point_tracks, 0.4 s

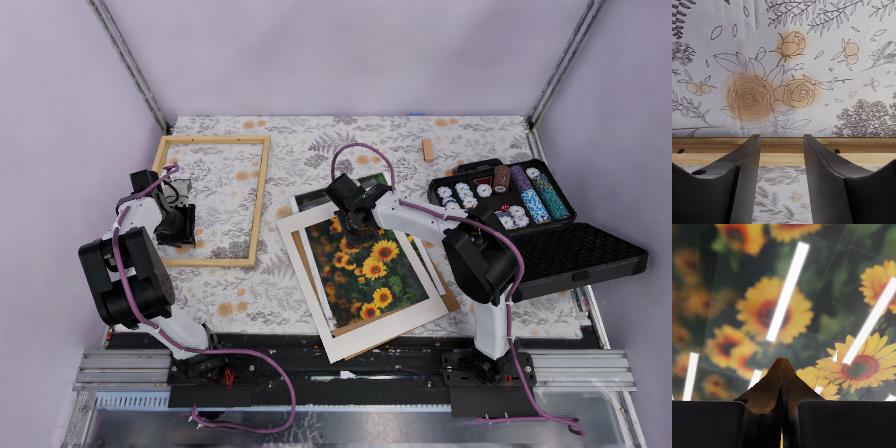R 51 49 1021, -10 19 98, 94 -29 16, 0. L -383 46 1033, 3 18 98, 100 -1 -3, 32. Camera 954, -2 -50 -86
0: (364.4, 235.4, 0.903)
1: (352.5, 244.4, 1.019)
2: (360.0, 242.1, 1.022)
10: (165.1, 235.2, 0.915)
11: (196.2, 242.0, 1.032)
12: (175.9, 242.2, 1.034)

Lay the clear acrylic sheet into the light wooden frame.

0: (363.4, 237.6, 0.904)
1: (352.2, 246.7, 1.020)
2: (359.6, 244.3, 1.023)
10: (165.1, 236.0, 0.917)
11: (196.3, 243.1, 1.034)
12: (176.2, 243.3, 1.036)
